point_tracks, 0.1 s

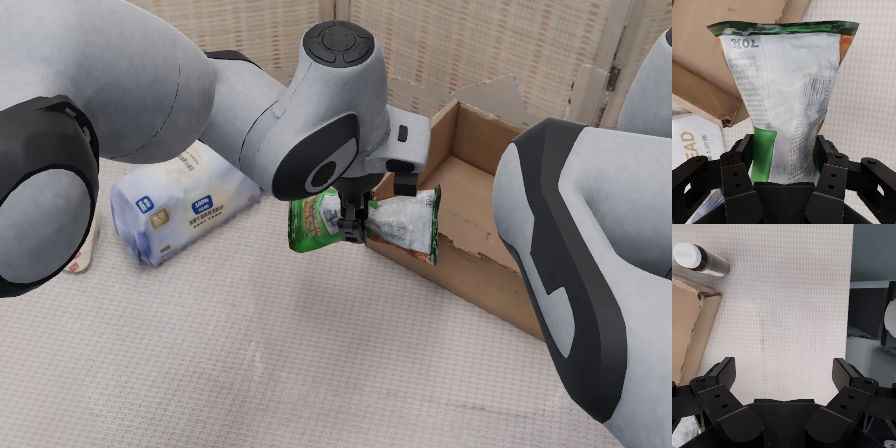R 247 93 803, -2 64 76, -21 75 -63, 85. L 32 -13 1080, 9 49 87, -15 87 -47, 53. Camera 991, 0 -64 -77
0: (629.2, 242.0, 0.711)
1: (593.9, 277.5, 0.836)
2: (592.6, 367.1, 0.770)
10: (354.3, 162.9, 0.976)
11: (356.7, 238.9, 1.063)
12: (364.6, 190.1, 1.097)

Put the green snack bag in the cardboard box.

10: (396.0, 144.0, 0.988)
11: (394.7, 217.8, 1.078)
12: (406.9, 169.9, 1.109)
